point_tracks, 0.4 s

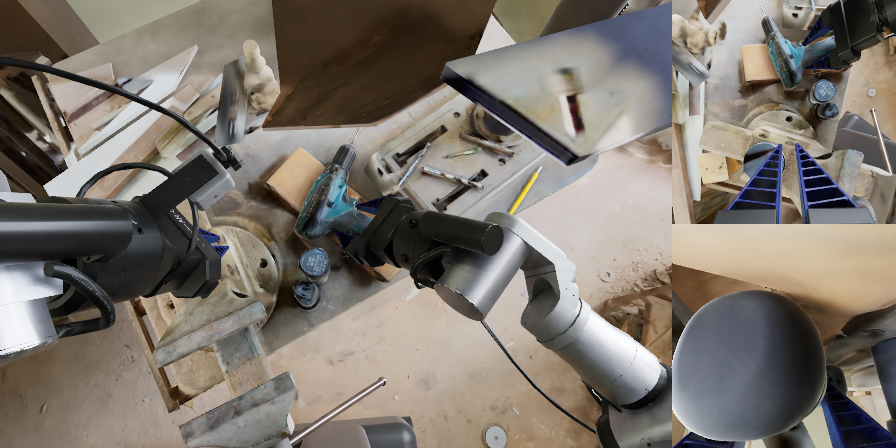R 25 -5 725, -49 -14 86, -61 76 -22, 57. L -145 24 516, 31 -3 95, 70 69 -20, 17. Camera 729, 0 -28 -96
0: (392.6, 232.4, 0.622)
1: (363.7, 204.5, 0.733)
2: (336.8, 238.2, 0.716)
10: (147.3, 253.1, 0.402)
11: (228.4, 253.9, 0.512)
12: (209.3, 233.0, 0.520)

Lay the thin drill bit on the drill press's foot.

0: (393.4, 234.6, 0.625)
1: (367.5, 203.8, 0.739)
2: (335.6, 244.1, 0.718)
10: (147.4, 253.1, 0.402)
11: (228.2, 253.5, 0.513)
12: (209.7, 233.3, 0.520)
